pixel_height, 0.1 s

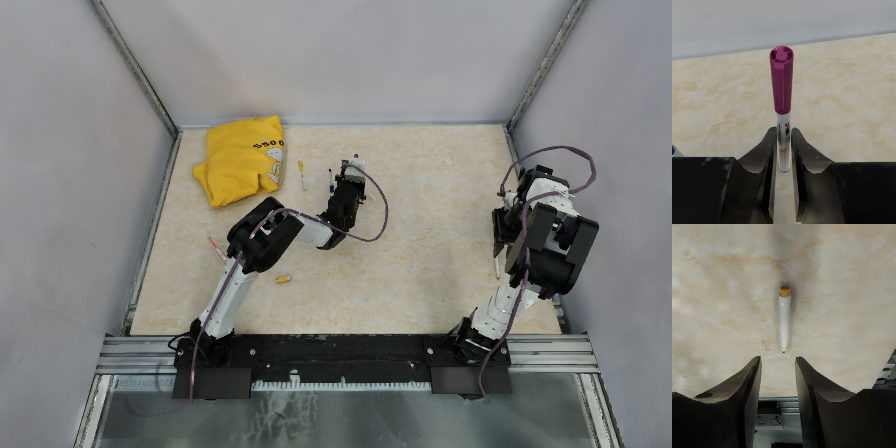R 410 902 408, -2 100 -1, 99 2 -12, 28. L 28 868 650, 18 2 98, 98 2 -18, 9. Camera 961, -3 87 48, 100 3 0

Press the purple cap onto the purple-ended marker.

R503253057498500499499 L355172095501500500491
